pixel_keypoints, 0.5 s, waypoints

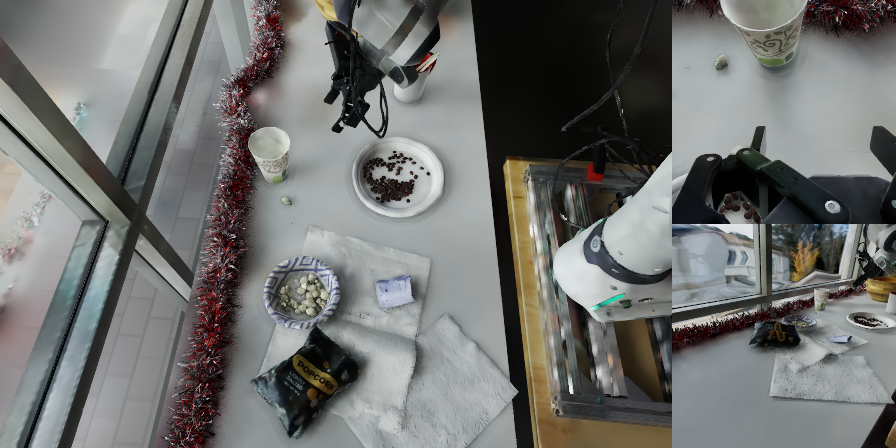R -11 -236 951, -53 54 65, -19 -83 53, 88. Camera 851, 0 -46 -89

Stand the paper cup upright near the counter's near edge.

R519331543480402507469347499
